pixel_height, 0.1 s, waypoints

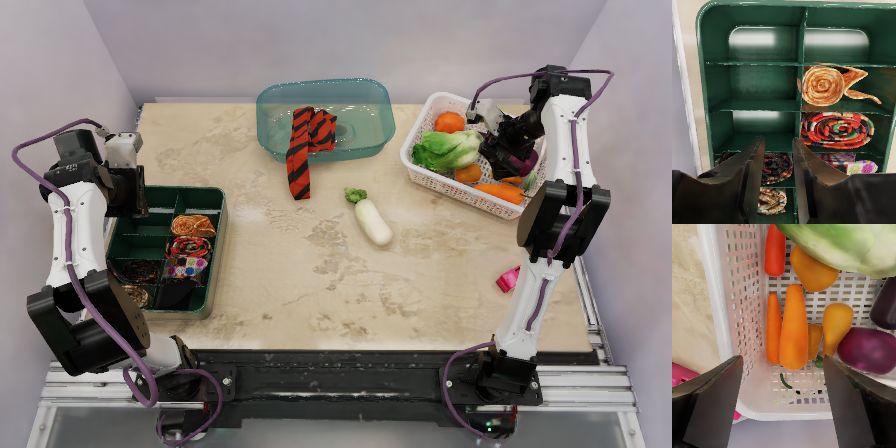R 369 815 603, -32 93 19, 43 -4 90, 67. L -402 799 471, 0 86 51, 100 0 0, 24. Camera 977, 0 88 48, 100 0 0

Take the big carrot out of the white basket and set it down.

R498166142500496506501 L138209178500500500501
